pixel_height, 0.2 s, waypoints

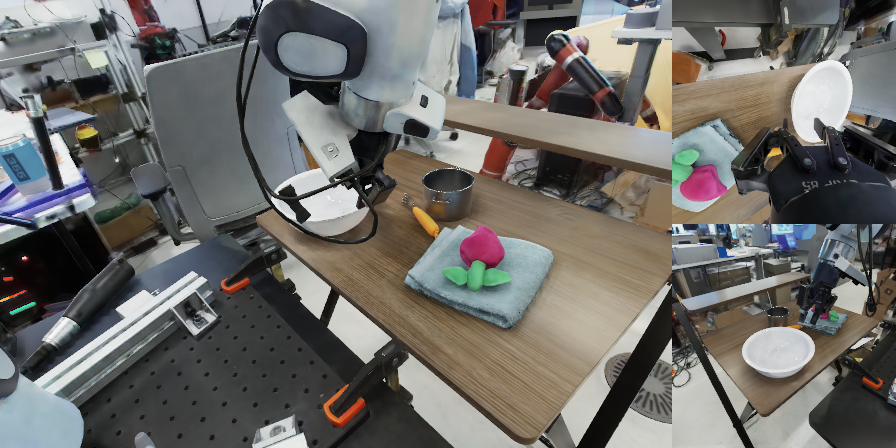R -12 304 548, -23 89 40, -41 -46 79, 49. Camera 419, -8 55 83, 99 14 0

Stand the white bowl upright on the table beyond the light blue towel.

R347195109500505499501
